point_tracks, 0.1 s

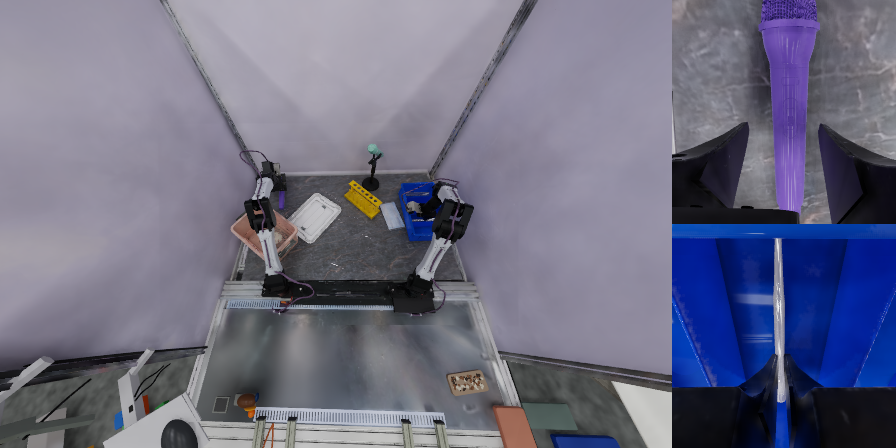R 496 -30 1060, -18 49 86, -2 -87 49, 6. L -351 -215 1169, -4 -12 99, 100 -7 3, 62. Camera 955, -4 -49 -87
0: (437.5, 206.7, 0.957)
1: (424.5, 220.7, 1.054)
2: (423.3, 216.7, 1.066)
10: (274.1, 188.1, 1.050)
11: (286.2, 189.0, 1.170)
12: (272.9, 189.8, 1.168)

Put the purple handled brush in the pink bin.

0: (437.5, 206.7, 0.957)
1: (424.4, 220.2, 1.055)
2: (423.5, 217.2, 1.065)
10: (275.7, 191.2, 1.071)
11: (287.7, 192.2, 1.191)
12: (274.7, 193.2, 1.190)
